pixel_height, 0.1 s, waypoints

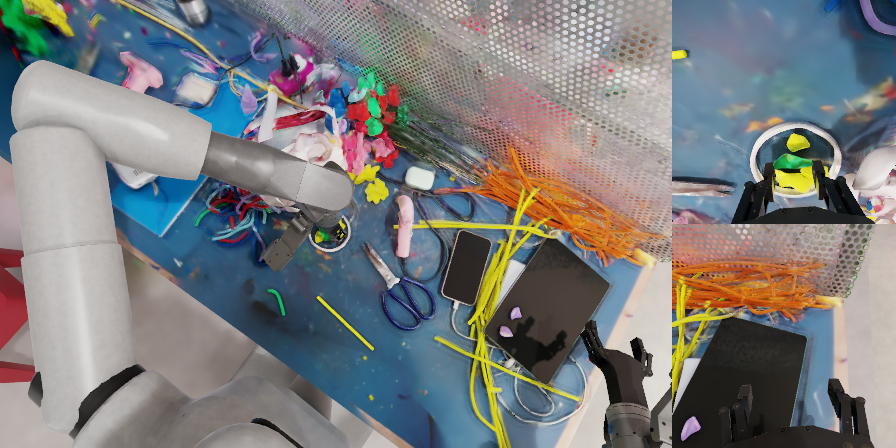R 478 728 -20, 31 55 77, 93 1 -38, 72. L -19 821 187, 0 100 -1, -69 0 73, 36. Camera 846, 0 97 24, 100 0 0

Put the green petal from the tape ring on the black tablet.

R614336118500500500501 L328229042501500499493
